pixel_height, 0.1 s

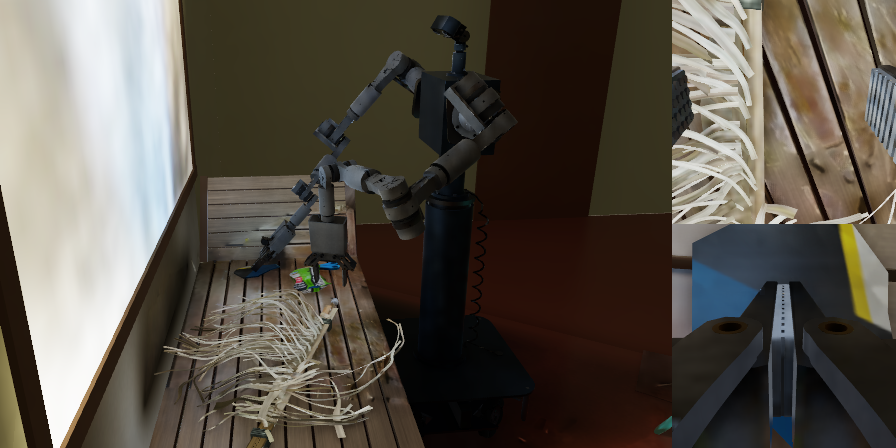R -292 886 1971, -65 75 -10, -16 -1 99, 0. L -14 710 1486, 4 99 17, 97 0 -24, 71. Camera 909, 0 34 94, 100 0 0

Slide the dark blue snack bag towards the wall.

R255268023499498501500 L331281199500500500499
